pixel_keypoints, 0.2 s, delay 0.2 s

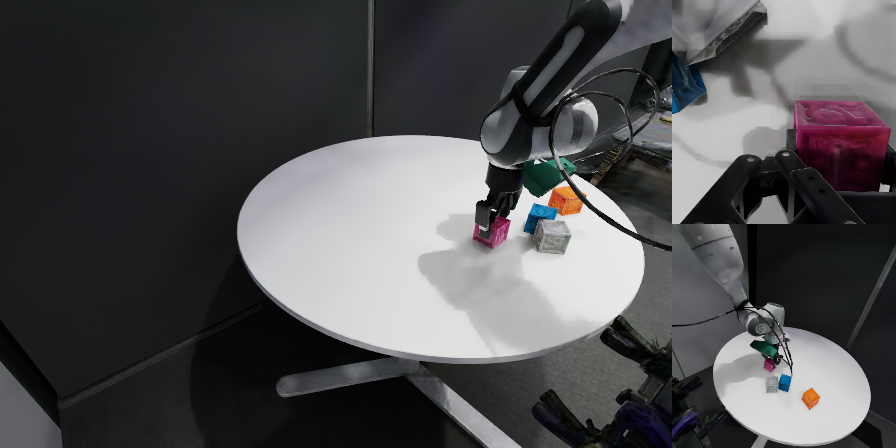R 352 13 839, 3 83 56, -78 37 -51, 54. Camera 533, -4 -83 -56

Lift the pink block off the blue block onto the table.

R665444506658510494649518519
